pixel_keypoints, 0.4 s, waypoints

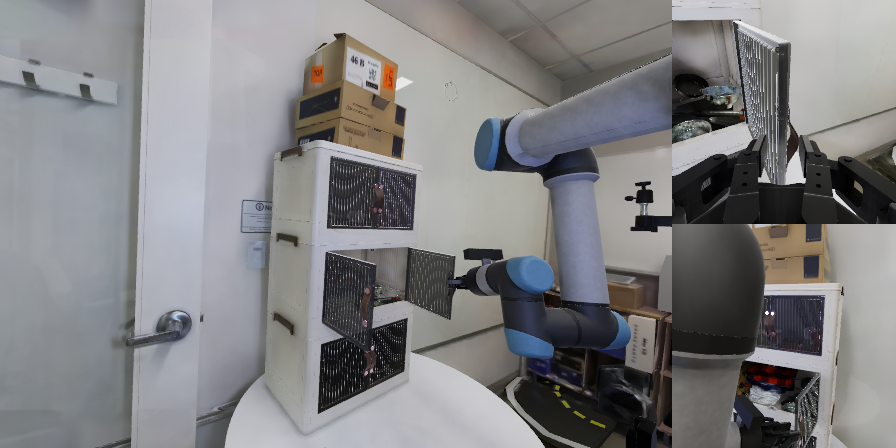R 364 183 810, -10 29 95, 100 4 9, 30. Camera 623, 5 -100 -3

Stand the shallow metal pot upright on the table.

R641584482610589486624590485
